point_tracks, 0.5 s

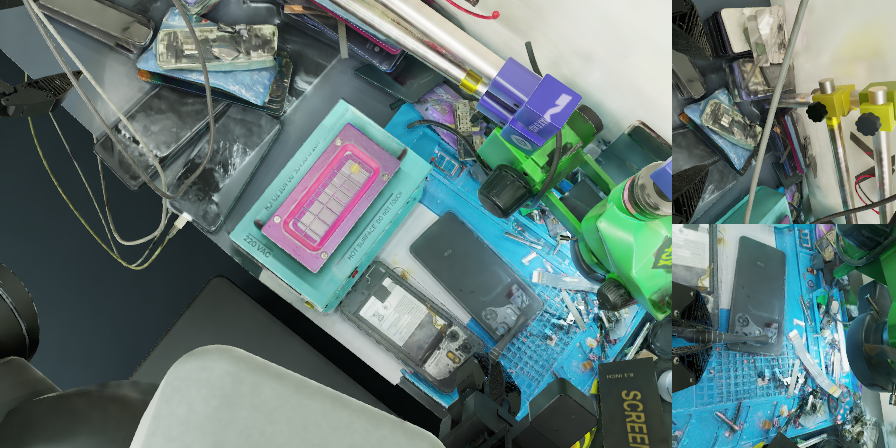R 177 162 1019, 18 -41 90, 78 62 12, 13. L -282 -200 930, 71 -31 63, 50 86 -14, 92. Camera 1073, 0 -16 -99
0: (487.0, 428.6, 0.911)
1: (479.0, 356.0, 1.017)
2: (500.9, 373.3, 1.021)
10: (-45.0, 55.7, 0.854)
11: (91.8, 78.6, 0.922)
12: (42.9, -9.8, 0.938)

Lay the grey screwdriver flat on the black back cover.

0: (513.2, 361.2, 0.930)
1: (474.7, 301.5, 1.035)
2: (490.8, 303.4, 1.039)
